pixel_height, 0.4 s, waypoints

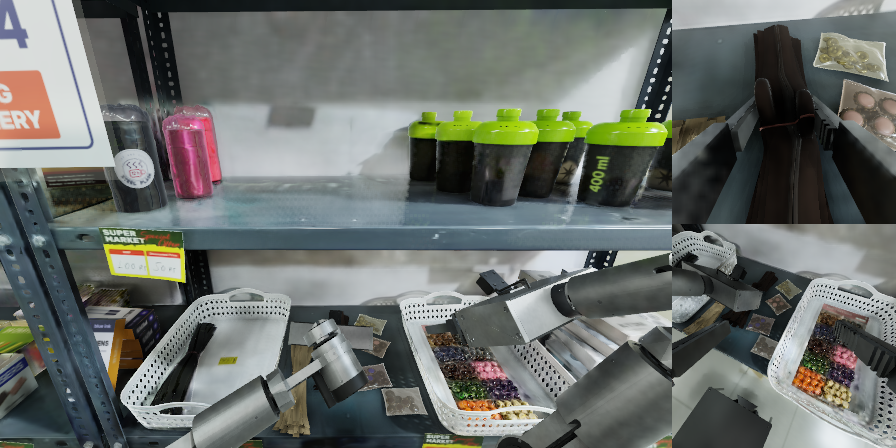R 190 299 386, -32 66 67, 90 -1 43, 92. L 1 501 579, 8 67 74, 99 0 -11, 38. Base. Camera 516, 0 33 94, 100 1 0

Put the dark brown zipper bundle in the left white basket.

R457319217 L337334030505501499462 B500500500
